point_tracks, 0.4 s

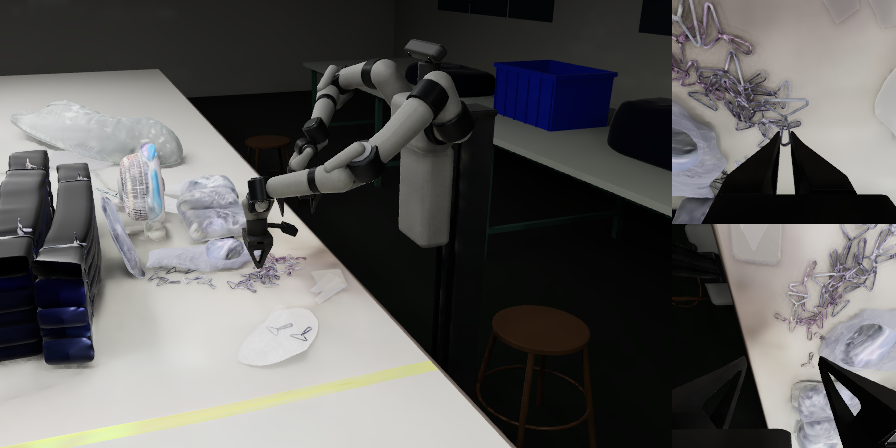R -115 -38 2083, 0 93 36, -95 11 -29, 89. L -211 108 1913, 1 94 35, 33 33 -89, 13. Camera 830, 0 -94 -34
0: (296.8, 172.3, 2.040)
1: (315.0, 209.2, 2.098)
2: (279.6, 213.0, 2.067)
10: (256.8, 222.3, 1.872)
11: (260.2, 265.9, 1.899)
12: (257.4, 261.3, 1.928)

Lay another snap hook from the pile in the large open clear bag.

10: (262.7, 223.3, 1.838)
11: (266.9, 266.4, 1.873)
12: (262.4, 264.2, 1.887)
